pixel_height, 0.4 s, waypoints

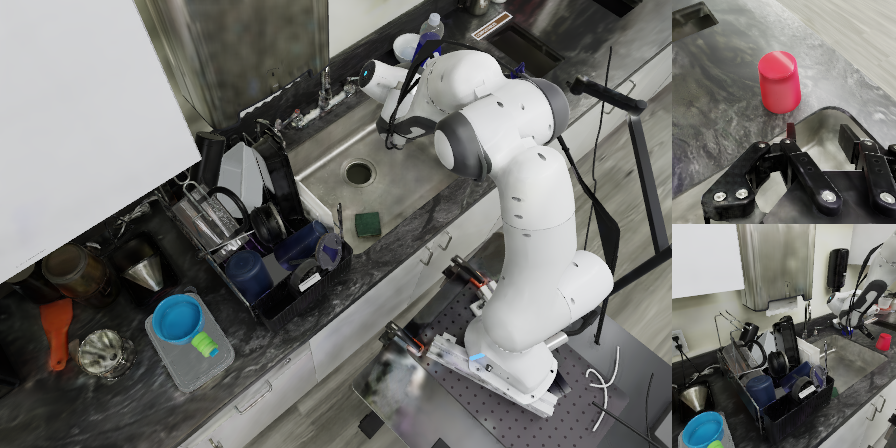R 324 1103 892, 74 66 13, 11 7 -99, 48. Camera 1367, 0 89 45, 100 0 0

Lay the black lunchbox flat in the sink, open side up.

R432131288500540544494
